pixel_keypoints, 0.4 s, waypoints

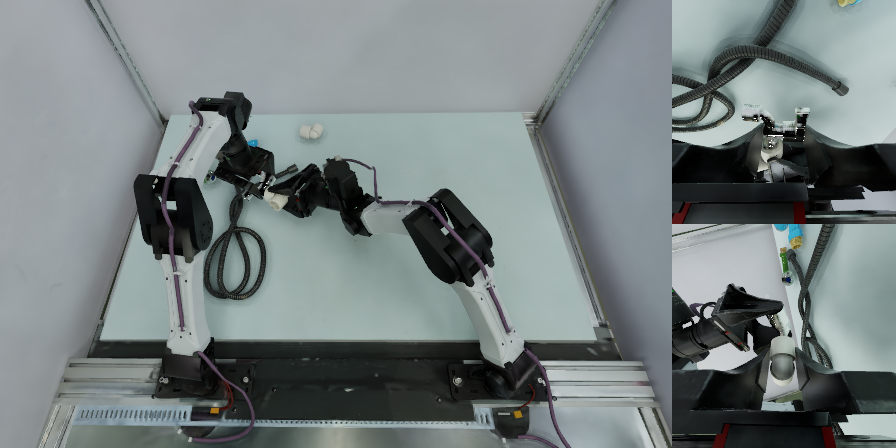R -142 -71 922, -85 -24 46, 18 69 70, 38. L -182 -99 950, 7 43 90, 44 -82 36, 58. Camera 853, -2 -51 -86

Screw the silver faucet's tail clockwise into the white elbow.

R482472497439449508442458480 L413404477433429475427448495
